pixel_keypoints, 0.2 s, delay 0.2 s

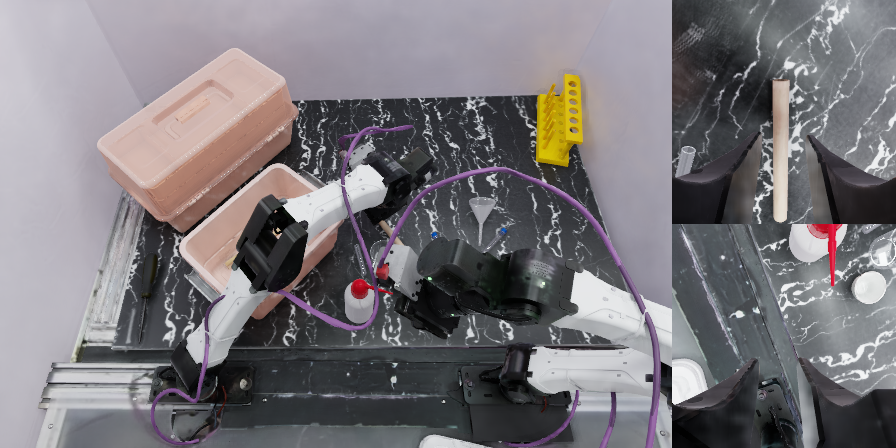R 136 150 754, -51 24 83, 35 -82 46, 29. L 98 -34 1035, -15 -3 99, 82 -56 11, 36. Camera 941, -3 -50 -86

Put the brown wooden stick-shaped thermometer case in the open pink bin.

R635624500577657499585612502 L555480522552469520531491519
